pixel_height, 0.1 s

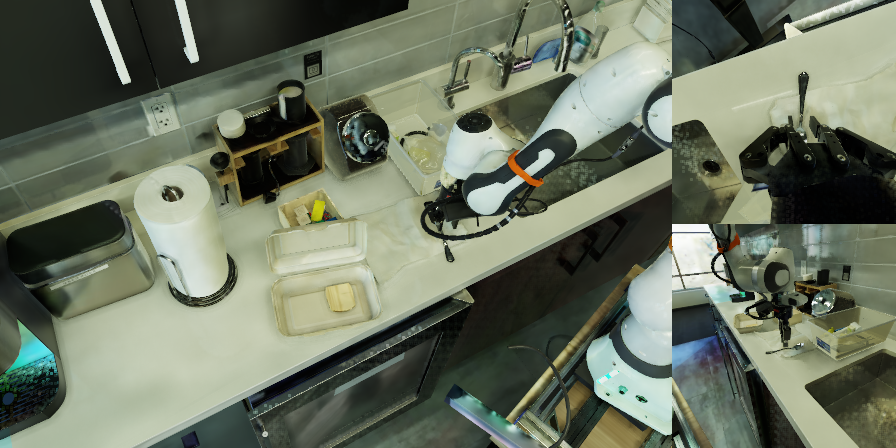R 282 1118 808, 1 100 -2, -98 0 -19, 36. Camera 1164, 0 81 59, 100 0 0

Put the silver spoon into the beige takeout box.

R443227028503501501501
